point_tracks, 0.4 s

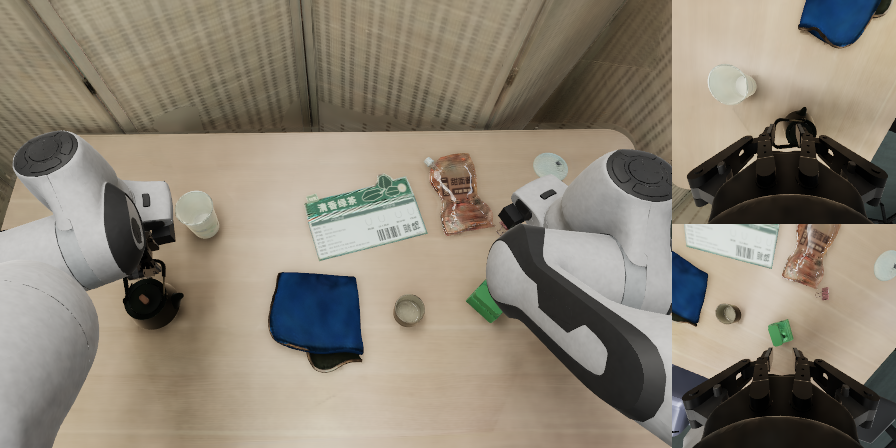R 306 85 757, 1 41 91, 89 -43 18, 32. L -320 57 810, -1 41 91, 24 88 -40, 35. Camera 903, -1 -41 -91
0: (555.4, 249.6, 0.648)
1: (511.5, 283.5, 0.752)
2: (537.5, 269.2, 0.762)
10: (122.9, 228.6, 0.701)
11: (152.6, 271.2, 0.799)
12: (150.0, 242.4, 0.821)

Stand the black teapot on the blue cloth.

0: (555.5, 249.6, 0.647)
1: (511.6, 283.5, 0.752)
2: (537.4, 269.3, 0.761)
10: (105.4, 220.4, 0.708)
11: (136.5, 263.4, 0.806)
12: (138.0, 234.5, 0.829)
